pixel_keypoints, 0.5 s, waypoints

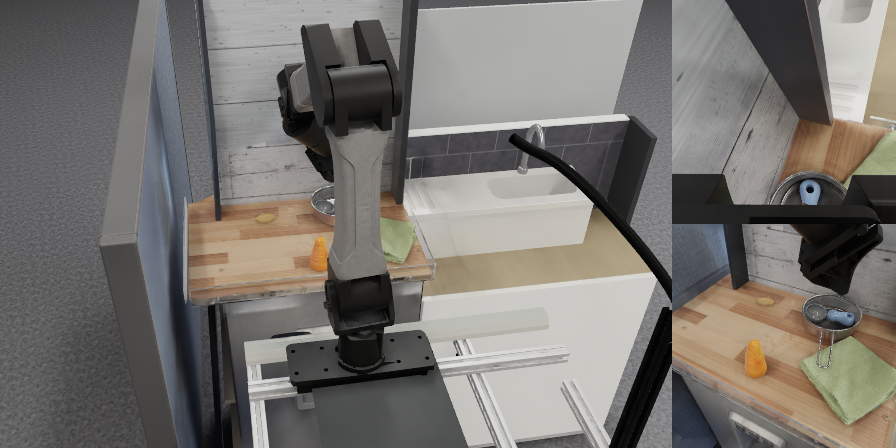R 5 -89 1262, 50 23 84, 47 74 -48, 29. Camera 755, 1 -80 -60

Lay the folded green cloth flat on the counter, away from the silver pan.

R503404448526456447526493437
